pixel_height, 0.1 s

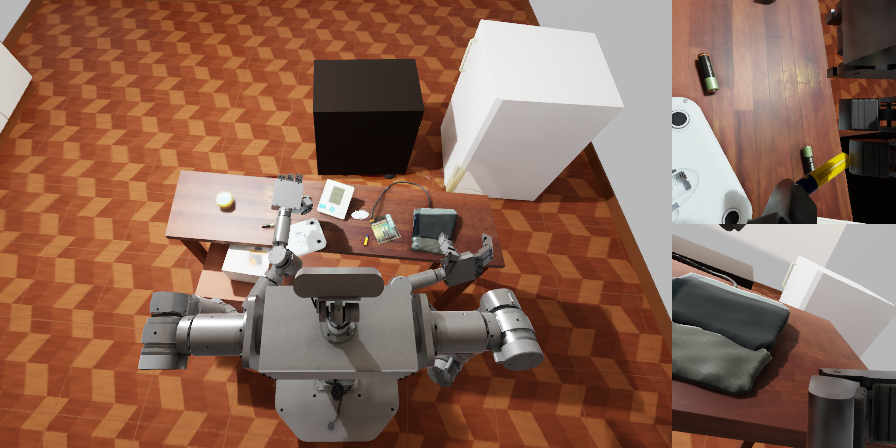R 439 1132 516, 1 35 94, -96 -27 12, 123, tips -60 -29 152, -103 -170 146, -78 -189 142, -6 -90 64. L -148 1102 685, 5 99 15, -35 -12 93, 33, tips -57 87 124, -63 133 123, -35 144 124, -11 105 32. Camera 1247, 0 89 46, 100 0 0

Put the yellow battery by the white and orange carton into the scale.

R459243116500500500501t500501500i500500500 L298208121490496502499t500499501i500500500m500499500
